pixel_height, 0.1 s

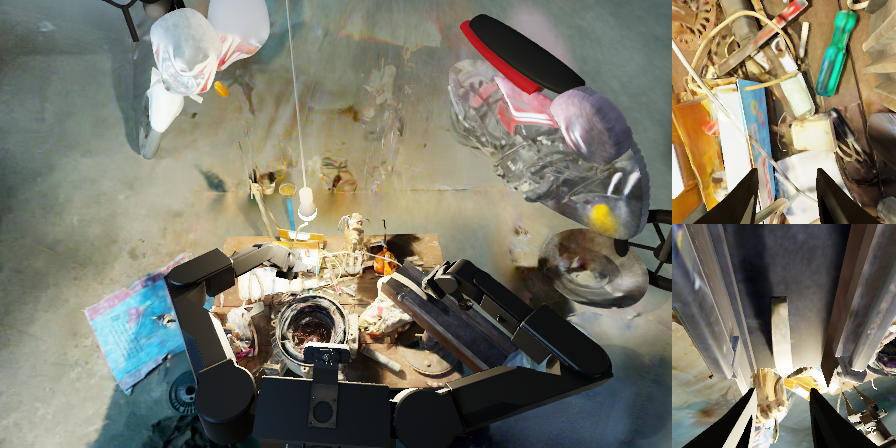R 288 1077 480, -27 93 23, -72 -3 -70, 33. L -132 1268 622, 29 94 19, -25 27 -93, 35. Camera 1446, 1 84 54, 100 -1 0

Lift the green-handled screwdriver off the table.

R429285369500500500501 L303273155495510504501
